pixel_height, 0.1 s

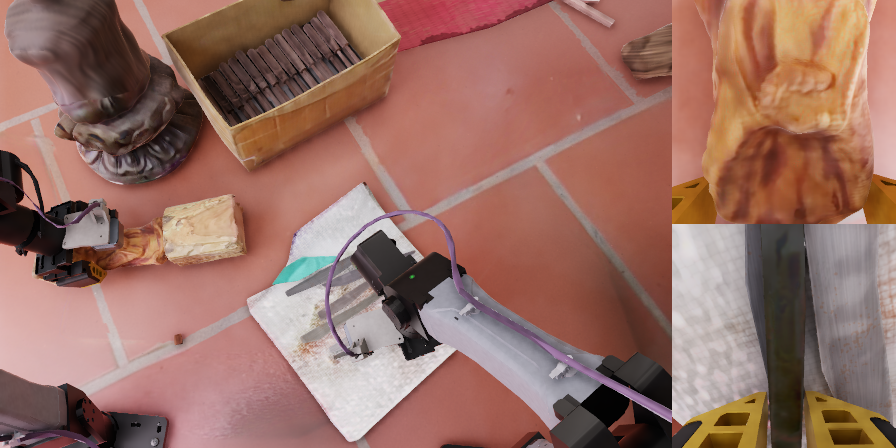R 126 768 137, 12 99 3, -33 1 95, 15. L -374 764 258, 38 92 7, 14 1 -99, 67. Camera 793, 1 93 37, 100 -1 0

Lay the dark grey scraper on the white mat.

R412327025500500500496 L103252030499500496459
